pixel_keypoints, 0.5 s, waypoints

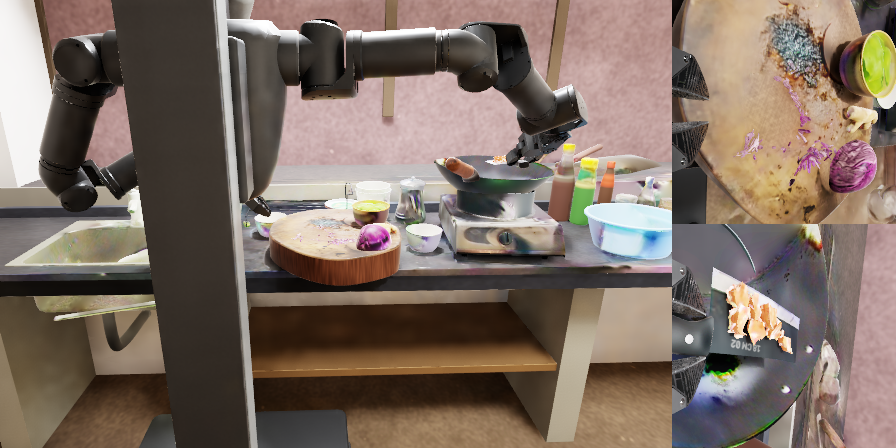R 541 -183 1339, 2 25 97, 99 -12 1, 34. L -195 -34 1277, 70 66 25, 4 32 -95, 17. Camera 518, 0 -95 -32

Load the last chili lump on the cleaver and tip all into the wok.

R696378510682414504687411504 L400439500431486497432479503
